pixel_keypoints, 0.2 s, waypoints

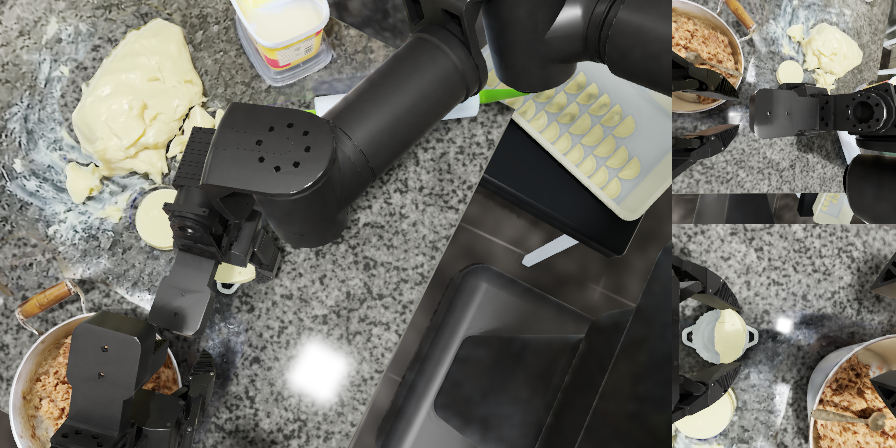R -132 53 741, -5 39 92, -97 -24 4, 70. L -157 138 593, 11 -27 96, 97 24 -4, 35. Camera 752, 0 -19 -98

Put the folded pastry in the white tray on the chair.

R384509500429574500365551500 L293809500374714500318691500
